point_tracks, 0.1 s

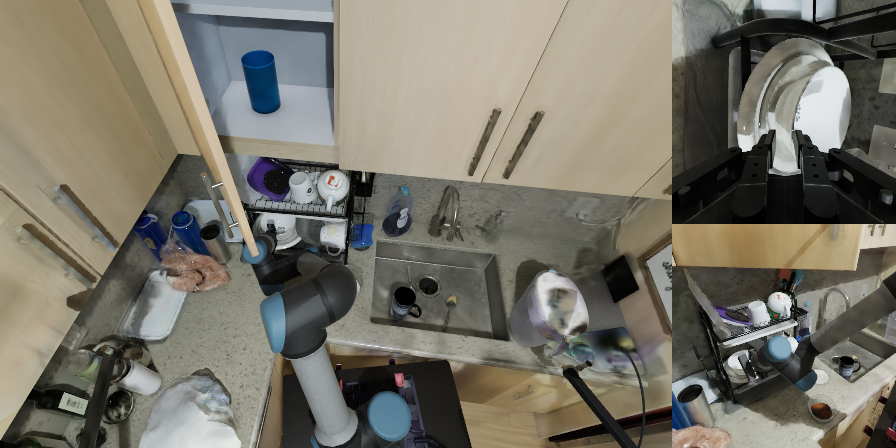R -245 54 1386, 5 -11 99, 5 -99 -11, 20. Camera 1300, 0 -60 -80
0: (266.8, 242.8, 1.267)
1: (274.1, 242.7, 1.388)
2: (274.4, 232.8, 1.384)

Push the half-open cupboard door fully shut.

0: (265.0, 246.9, 1.247)
1: (272.6, 244.8, 1.368)
2: (272.7, 234.9, 1.361)
